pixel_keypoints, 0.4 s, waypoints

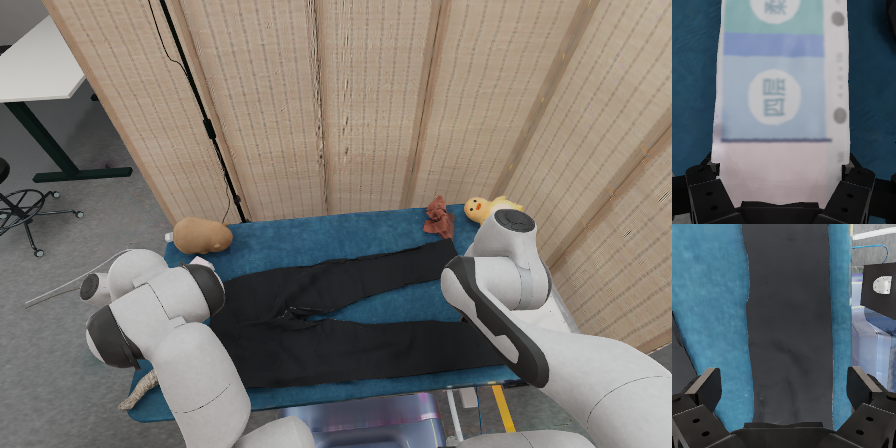R 314 198 863, -2 63 78, 2 78 -63, 85. L -572 273 1167, 18 35 92, 87 37 -31, 63. Camera 1098, -3 -63 -78

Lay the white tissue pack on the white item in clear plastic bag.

R625573530606583525614637525 L313598447343612455334603446
